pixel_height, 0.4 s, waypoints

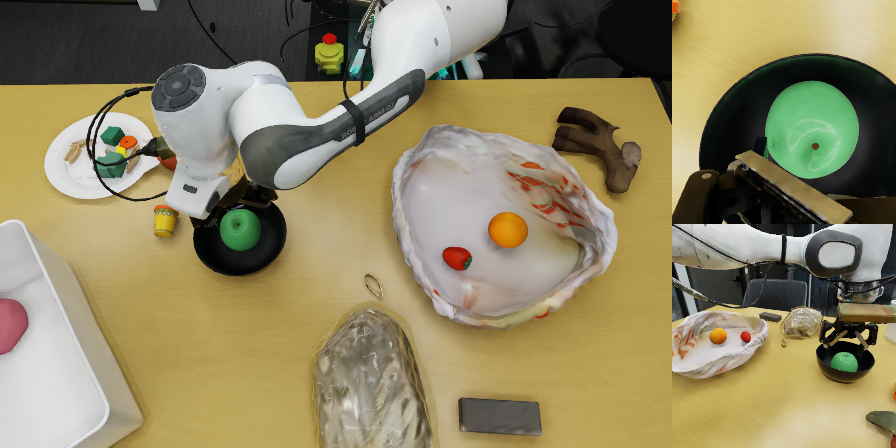R -173 743 399, 4 100 2, 93 -4 36, 84. Camera 818, 0 88 47, 100 0 0

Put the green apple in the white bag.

R240227044498500504500
